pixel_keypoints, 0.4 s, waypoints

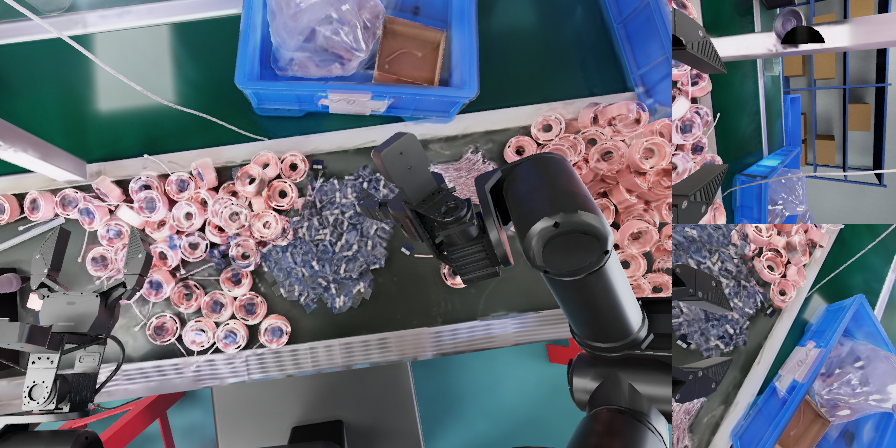R 76 -69 664, -29 -31 90, 80 -60 5, 60. L -363 -8 617, 0 -93 36, 100 -1 -2, 108. Camera 764, 0 -13 -99

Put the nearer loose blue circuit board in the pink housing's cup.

R594529566571553570586520571
